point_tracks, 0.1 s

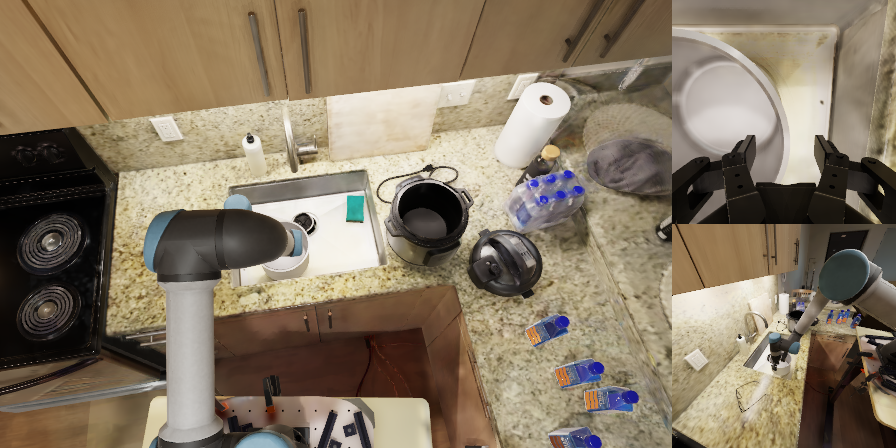R -280 80 1475, 0 45 89, -99 14 -7, 53. Camera 1501, 0 -45 -89
0: (247.8, 232.1, 1.368)
1: (264.8, 245.8, 1.477)
2: (243.6, 248.8, 1.472)

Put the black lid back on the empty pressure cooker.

0: (246.6, 229.2, 1.349)
1: (263.9, 243.3, 1.459)
2: (242.4, 246.4, 1.454)
